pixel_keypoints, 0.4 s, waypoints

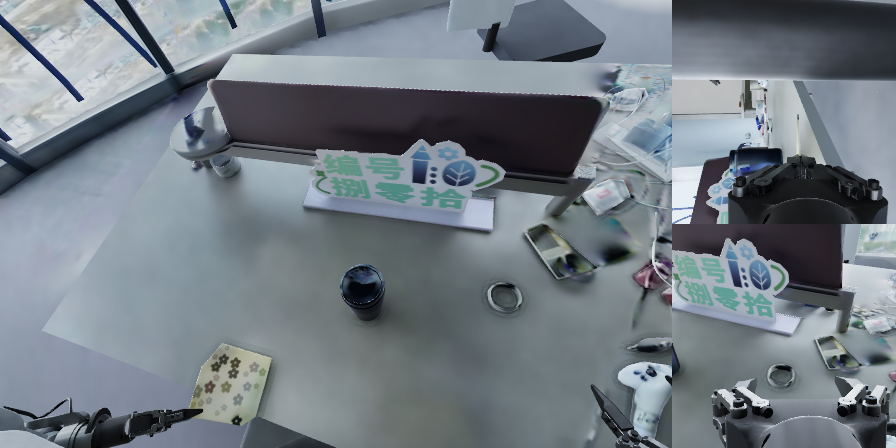R 374 203 383, 1 -41 91, 98 -18 -9, 89. L -274 376 608, 98 -15 16, -5 53 84, 2. Camera 704, -15 -49 -86

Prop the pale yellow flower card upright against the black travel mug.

L317719392389712409389705425
